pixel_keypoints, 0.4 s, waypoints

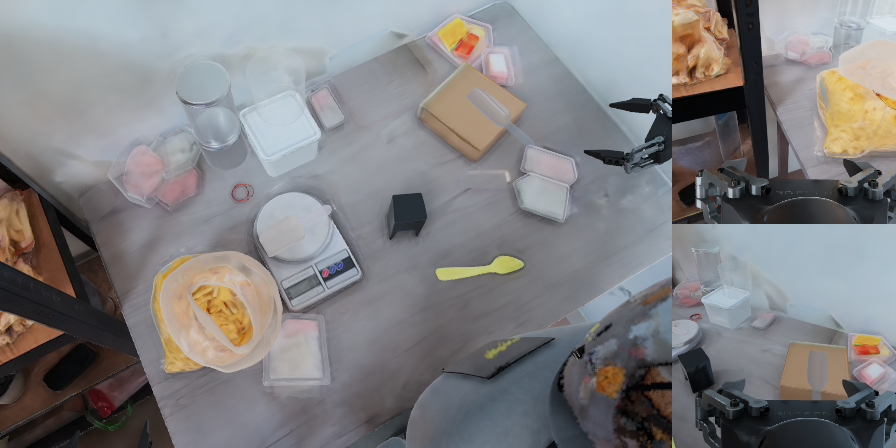R 424 -156 830, -71 -23 67, 55 -77 32, 103. L -344 311 788, -12 -52 85, 99 -13 5, 103. Camera 951, 0 -37 -93

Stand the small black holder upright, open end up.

R744418640665458597674377602
